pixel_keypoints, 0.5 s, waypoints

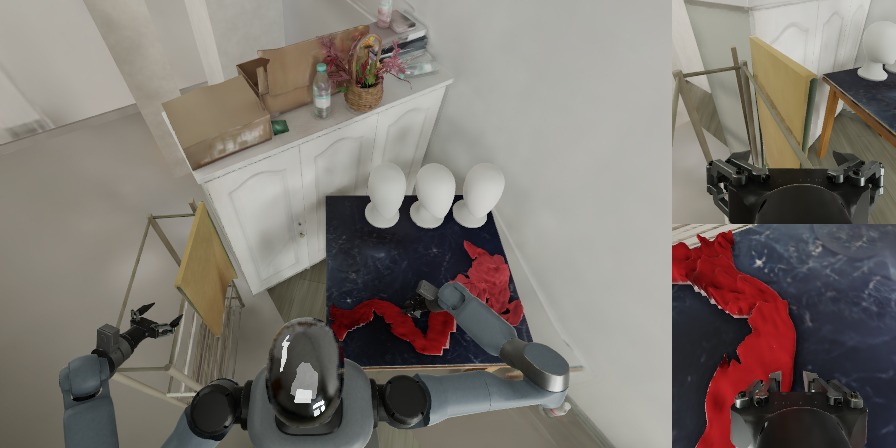R 267 336 1413, -39 34 85, 45 -74 50, 28. L -527 267 1130, 27 -33 90, 94 30 -17, 103. Camera 1384, 2 -55 -83

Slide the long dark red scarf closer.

R585620500566629505568623495
